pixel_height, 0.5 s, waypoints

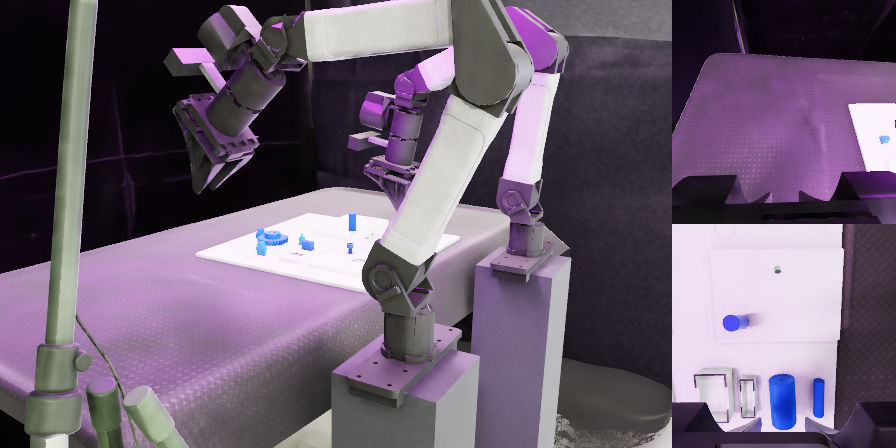R 148 314 1319, -17 98 12, 54 -1 84, 45. L -181 183 919, -63 67 40, 53 -1 85, 28. Camera 382, 0 25 97, 100 0 0

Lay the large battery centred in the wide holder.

R406223038496494494501 L207185199500500500499
